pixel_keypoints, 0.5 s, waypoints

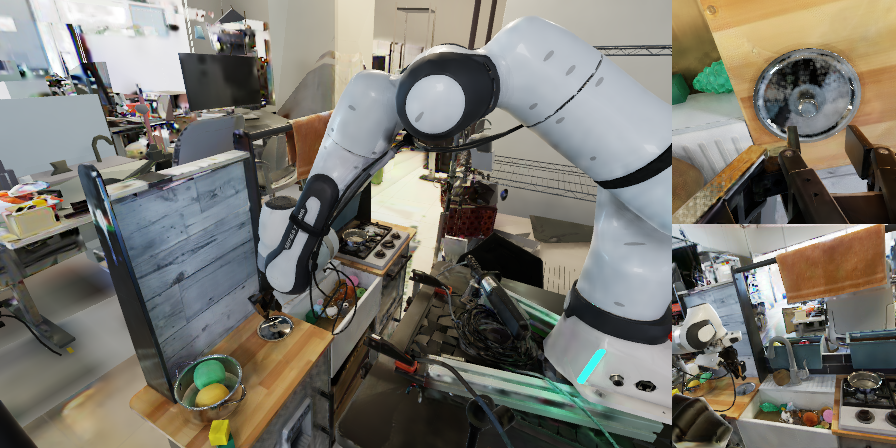R -169 232 896, -16 81 56, -67 33 -67, 36. Camera 669, 0 -90 -44

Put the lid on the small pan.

R440597523445636519428651520
